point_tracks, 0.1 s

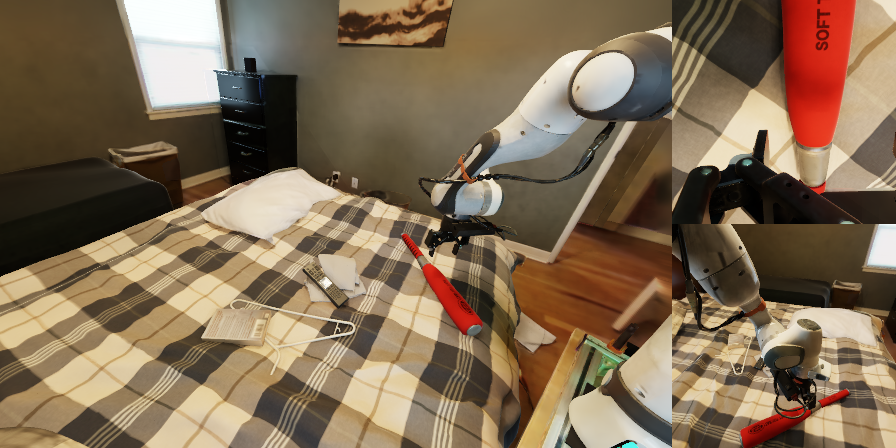R 376 110 958, -6 85 52, -98 4 -19, 88. Camera 691, 6 -86 -51
0: (452.0, 226.4, 0.896)
1: (456.1, 254.2, 0.968)
2: (428.3, 256.1, 0.948)

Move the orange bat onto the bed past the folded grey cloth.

0: (453.4, 225.7, 0.888)
1: (457.9, 254.1, 0.959)
2: (429.8, 256.1, 0.939)
